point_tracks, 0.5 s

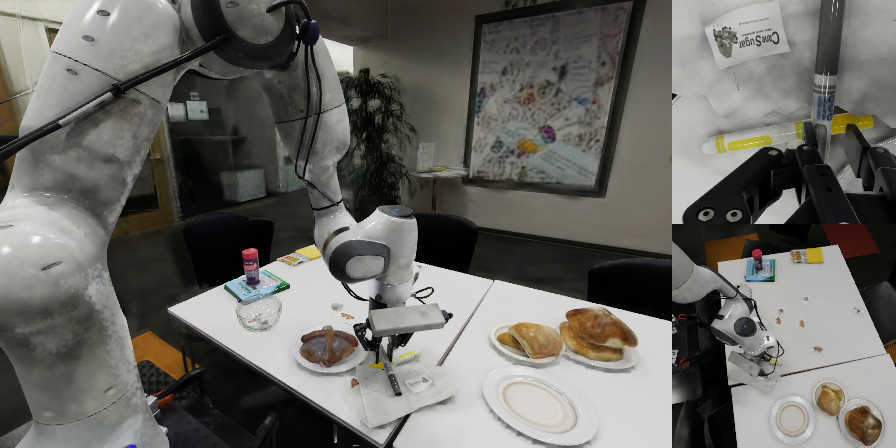R 104 295 740, 0 93 38, -99 6 -15, 28. Camera 534, -3 -96 -29
0: (386.1, 311.9, 0.694)
1: (393.2, 355.1, 0.743)
2: (372.3, 357.5, 0.736)

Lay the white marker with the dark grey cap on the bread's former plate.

0: (387.4, 312.8, 0.697)
1: (395.5, 355.4, 0.746)
2: (374.7, 358.1, 0.740)
